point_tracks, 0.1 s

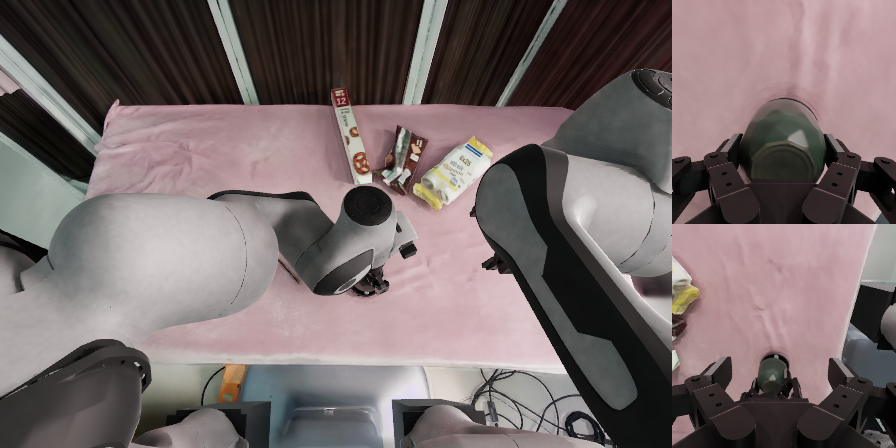R 244 25 596, -12 42 90, 6 91 -41, 85. L 73 105 807, 8 40 91, 41 82 -40, 69. Camera 857, -3 -40 -91
0: (525.5, 205.3, 0.488)
1: (475.6, 210.6, 0.618)
2: (489.9, 269.0, 0.574)
10: (368.4, 253.0, 0.697)
11: (377.4, 288.0, 0.789)
12: (359.8, 253.8, 0.824)

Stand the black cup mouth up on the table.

0: (522.9, 192.8, 0.513)
1: (461.4, 198.9, 0.636)
2: (474.2, 254.9, 0.593)
10: (351.2, 247.4, 0.672)
11: (368.2, 273.0, 0.769)
12: (359.5, 253.4, 0.790)
